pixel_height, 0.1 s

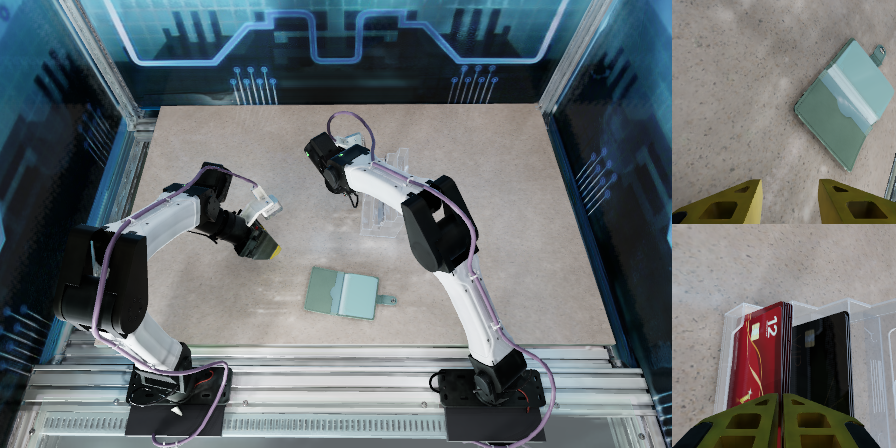R 78 867 649, 43 69 58, 86 -51 -3, 1. L -142 841 442, 69 73 -1, 48 -46 -75, 29. Camera 933, -1 86 51, 100 1 0

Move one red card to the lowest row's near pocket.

R375164109506501499499 L273247092500500500499
